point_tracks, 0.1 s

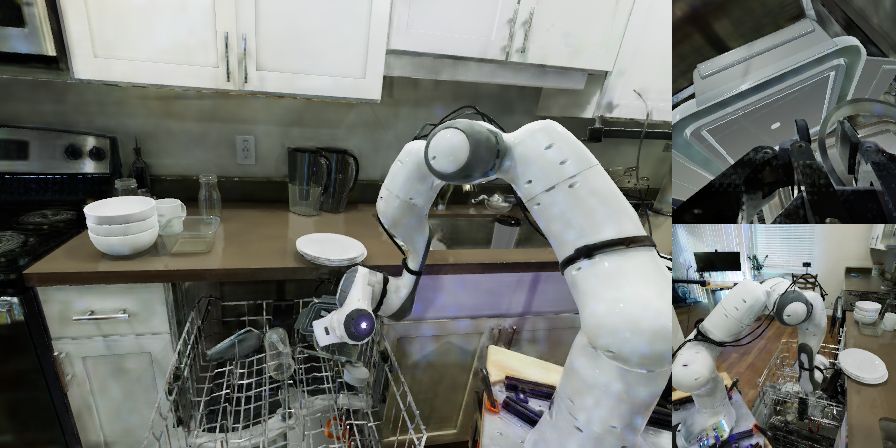R 4 308 1023, -14 27 95, 89 45 0, 22. Camera 419, 6 -94 -34
0: (343.3, 322.8, 0.908)
1: (331.2, 318.9, 1.023)
2: (343.2, 325.0, 1.023)

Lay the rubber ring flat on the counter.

0: (343.3, 322.8, 0.908)
1: (331.5, 319.1, 1.023)
2: (342.8, 324.8, 1.023)
